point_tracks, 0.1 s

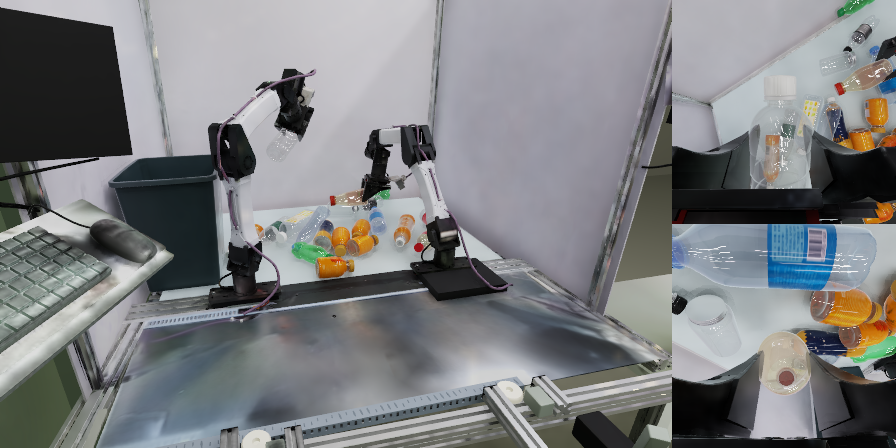R 114 -107 1545, -15 94 32, 8 33 -94, 51. L -146 -307 1322, 3 11 99, 93 35 -7, 52. Camera 608, -2 -93 -37
0: (370.1, 167.6, 1.507)
1: (363.4, 194.9, 1.578)
2: (366.1, 199.6, 1.511)
10: (287.4, 120.7, 1.202)
11: (302.8, 137.4, 1.319)
12: (283.1, 130.2, 1.324)

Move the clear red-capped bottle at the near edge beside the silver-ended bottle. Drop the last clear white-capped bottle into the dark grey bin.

0: (365.8, 173.6, 1.540)
1: (360.5, 201.2, 1.595)
2: (361.3, 203.5, 1.566)
10: (276.4, 118.7, 1.185)
11: (285.2, 133.7, 1.305)
12: (276.5, 129.8, 1.305)
